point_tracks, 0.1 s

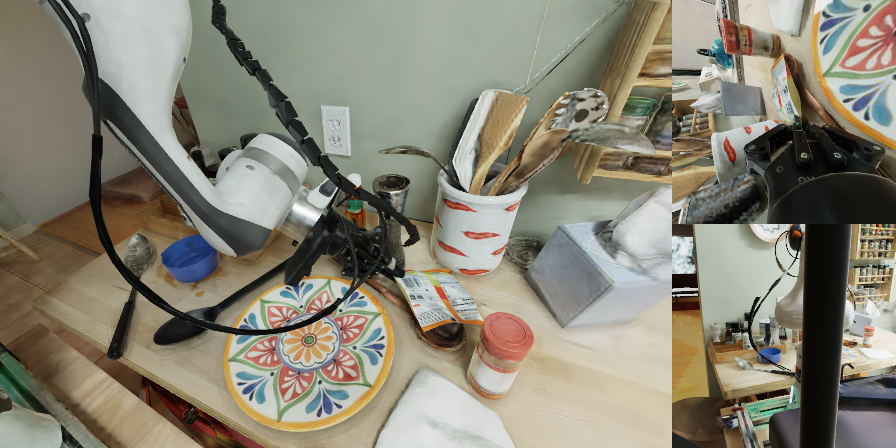R 108 90 557, 84 53 10, -46 61 64, 8. Camera 449, -8 -81 -59
0: (340.2, 238.6, 0.545)
1: (400.9, 270.1, 0.548)
2: (391.8, 277.9, 0.566)

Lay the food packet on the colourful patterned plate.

0: (338.5, 234.9, 0.539)
1: (398.5, 268.1, 0.544)
2: (391.7, 274.0, 0.557)
